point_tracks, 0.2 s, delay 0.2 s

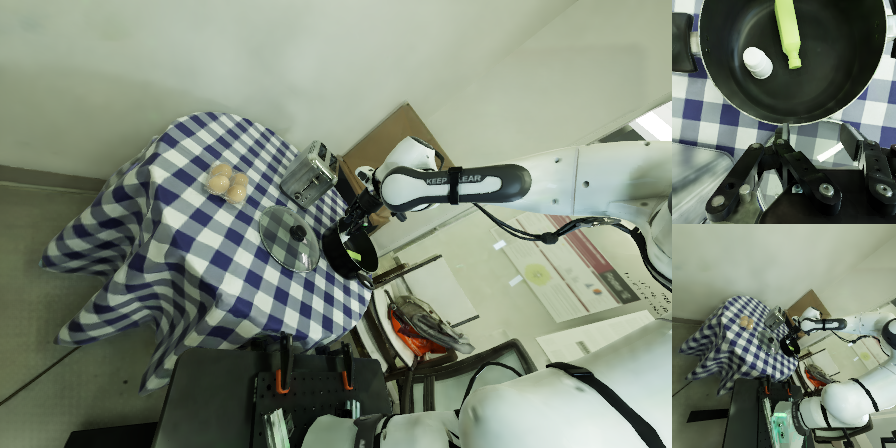R 38 10 750, -49 61 62, 3 72 -69, 58. Camera 461, 73 -52 -45
0: (368.2, 203.1, 0.676)
1: (346.7, 218.8, 0.777)
2: (348.2, 235.8, 0.724)

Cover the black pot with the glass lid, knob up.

0: (347.1, 197.5, 0.630)
1: (319.8, 211.7, 0.721)
2: (316.3, 229.7, 0.649)
